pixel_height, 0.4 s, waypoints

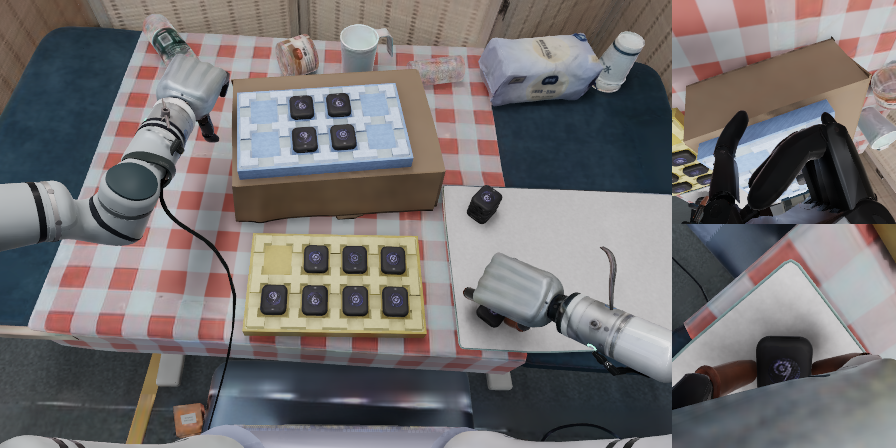R 267 694 249, 0 100 0, -75 0 66, 39, tips -5 90 127, -14 123 156, -17 76 90, -33 82 79, -47 83 64. L -186 582 543, 41 89 21, 9 -27 96, 74, tips 30 82 134, 44 144 144, 33 86 79, 49 84 69, 60 88 52. Camera 723, 2 87 50, 100 -2 0

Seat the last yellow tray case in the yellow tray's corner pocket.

R409276072500466500481m500500500 L217115141500500500499t500500500i500501500
